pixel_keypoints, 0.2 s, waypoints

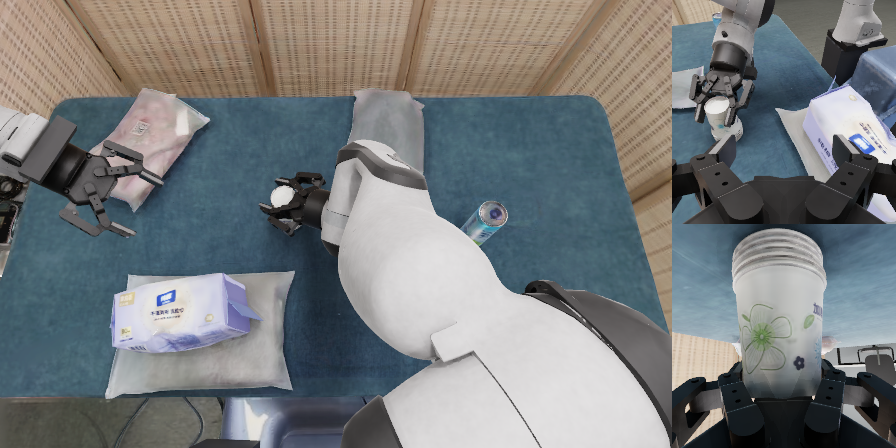R -126 -58 831, -80 -25 54, -47 82 -31, 54. L -311 -27 664, 77 46 45, -33 88 -34, 85. Camera 851, 1 -35 -94

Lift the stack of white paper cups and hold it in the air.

R484468461448424466427472462 L264412533323506514352429511
